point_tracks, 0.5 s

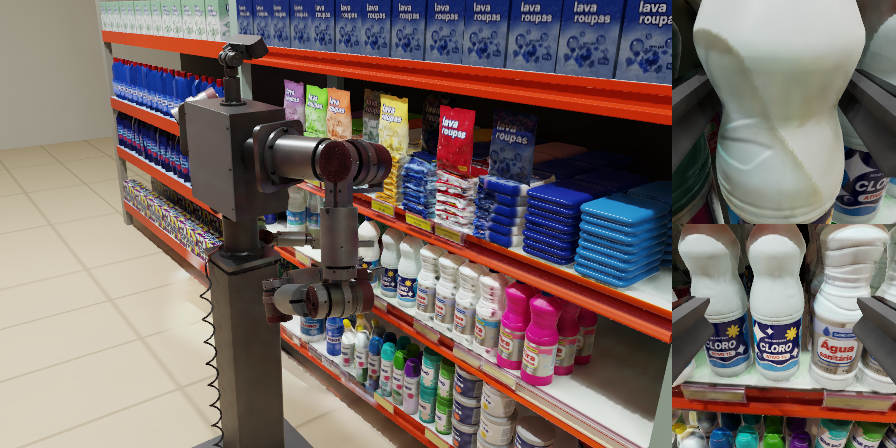R 107 119 1720, 75 -9 66, 65 27 -71, 76. L 110 51 1963, 97 1 25, 24 34 -91, 65. Camera 892, 0 -94 -34
0: (342.3, 270.6, 1.641)
1: (361.7, 259.7, 1.754)
2: (384.7, 270.2, 1.686)
10: (334.1, 239.2, 1.933)
11: (372.9, 244.1, 1.925)
12: (365.5, 234.9, 2.002)

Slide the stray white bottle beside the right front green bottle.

0: (342.4, 271.5, 1.640)
1: (361.6, 260.5, 1.753)
2: (384.9, 271.1, 1.685)
10: (337.8, 238.9, 1.931)
11: (374.6, 241.1, 1.945)
12: (370.2, 236.3, 1.986)
